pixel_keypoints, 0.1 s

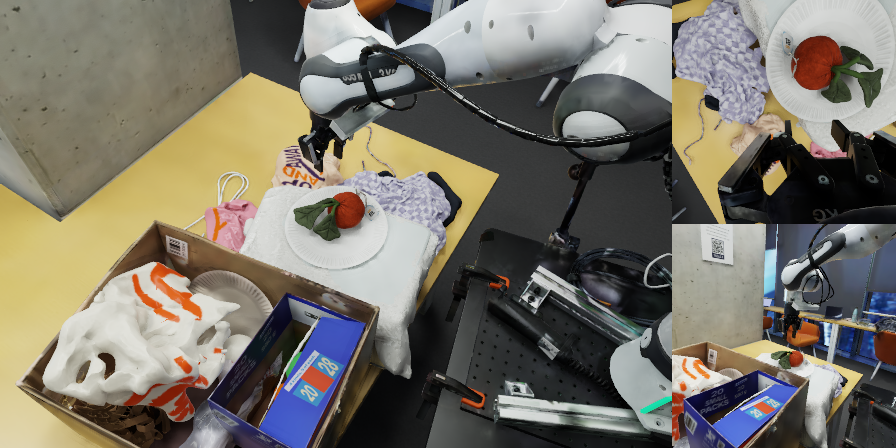R -16 -135 1055, -2 64 76, -70 53 -47, 55. Camera 1010, 0 -63 -78

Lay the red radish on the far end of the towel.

R485335539500394529472406545
